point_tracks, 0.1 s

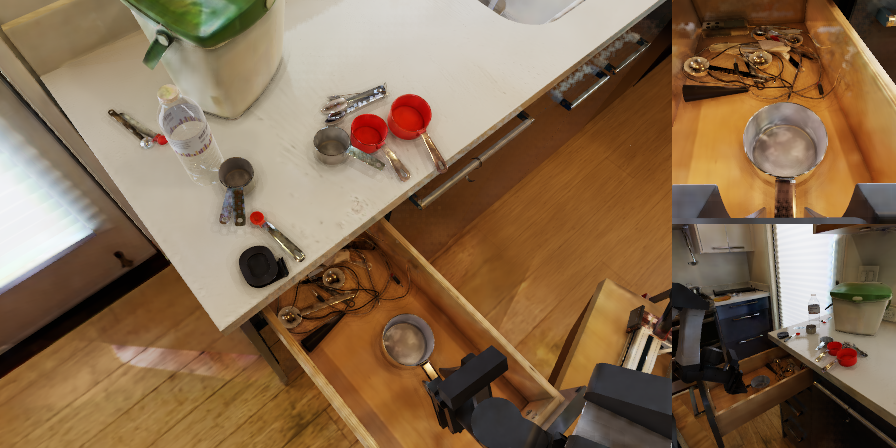R 161 254 694, -45 -37 81, 84 -48 25, 32. Camera 615, 1 -45 -89
0: (491.1, 439.0, 0.597)
1: (423.1, 390.5, 0.688)
2: (448.4, 372.0, 0.701)

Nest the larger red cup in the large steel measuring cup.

0: (490.4, 437.1, 0.594)
1: (421.6, 387.6, 0.683)
2: (447.0, 369.2, 0.696)
